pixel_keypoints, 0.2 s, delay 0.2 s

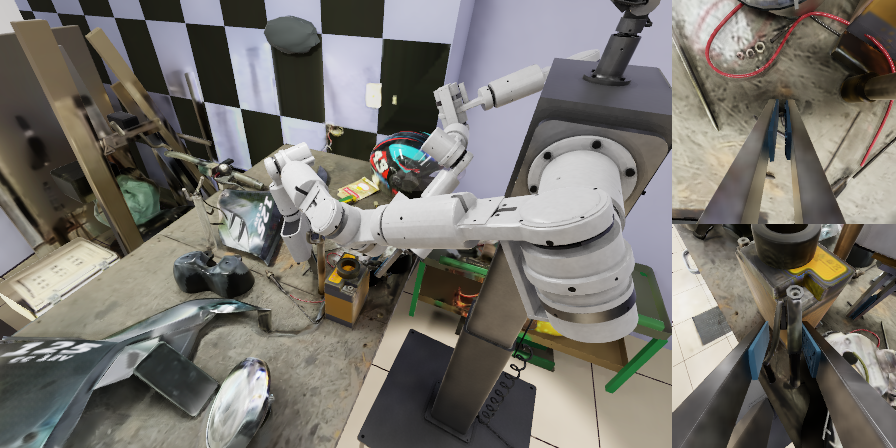R 97 106 815, -61 78 17, -49 -54 68, 30. L -58 123 948, 28 79 55, -1 57 -82, 6. Camera 696, 0 -79 -62

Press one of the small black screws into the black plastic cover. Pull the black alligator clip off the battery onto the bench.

R572502492542563504538555480 L464503490477556496478550489
